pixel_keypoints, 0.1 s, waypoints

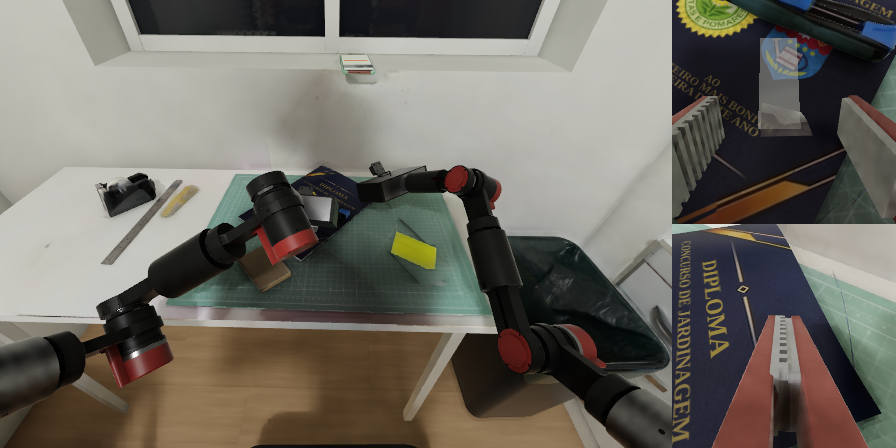R 74 -102 769, -49 -8 87, 83 -34 44, 0. L -59 -12 649, 9 11 99, 99 10 -10, 52. Base. Head 0 42. Camera 487, 1 -74 -67

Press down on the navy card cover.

R552436536521440533527438532 L462479500488494501459489500 B500500501 E500498
